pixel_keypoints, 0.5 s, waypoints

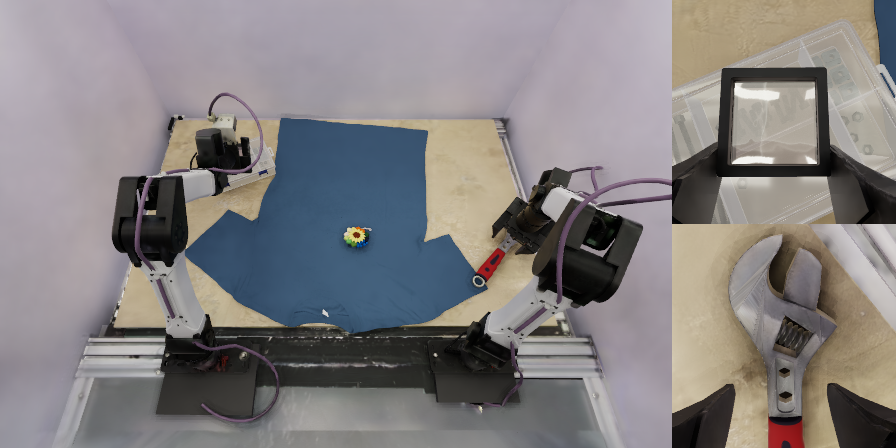R 469 48 924, 17 30 94, 73 60 -32, 66. L -297 -191 1003, 0 -50 87, 100 0 0, 69. Camera 855, 0 -48 -88

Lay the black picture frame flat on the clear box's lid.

R683514507656520505681546507 L389431504408408504391408504
